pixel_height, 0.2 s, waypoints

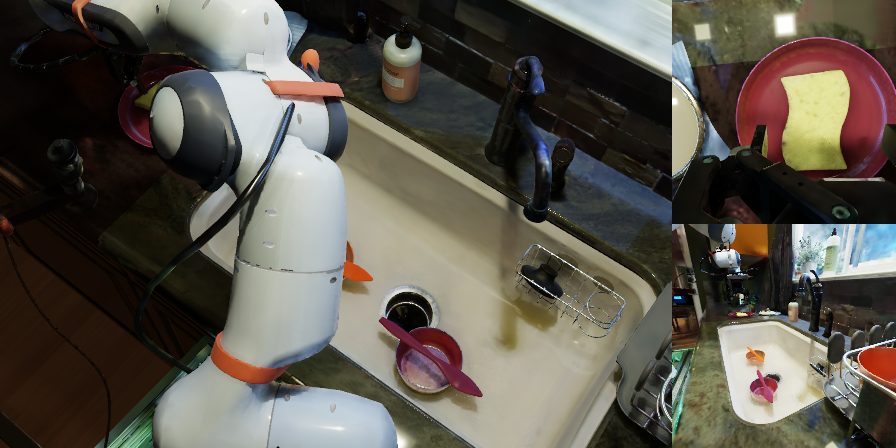R -291 990 858, 20 98 -8, -67 8 -74, 88. Camera 1098, 0 87 50, 100 0 0

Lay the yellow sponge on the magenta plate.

done
